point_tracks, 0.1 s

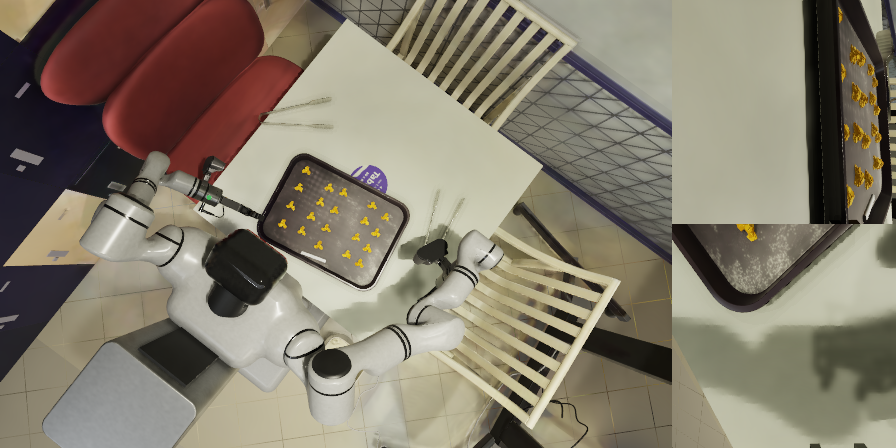R 253 235 1166, -24 53 81, 83 -32 46, 28. L -233 -20 1238, 79 39 48, 45 18 -88, 6. Camera 1261, 1 -7 -100
0: (441.9, 288.4, 1.069)
1: (417.0, 308.3, 1.156)
2: (429.0, 301.6, 1.177)
10: (224.8, 201.1, 1.181)
11: (261.7, 218.1, 1.227)
12: (259.3, 216.7, 1.250)

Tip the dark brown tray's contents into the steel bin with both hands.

0: (441.9, 288.4, 1.069)
1: (417.1, 308.2, 1.156)
2: (428.9, 301.6, 1.177)
10: (230.0, 203.0, 1.180)
11: (264.3, 223.5, 1.228)
12: (262.7, 222.0, 1.246)
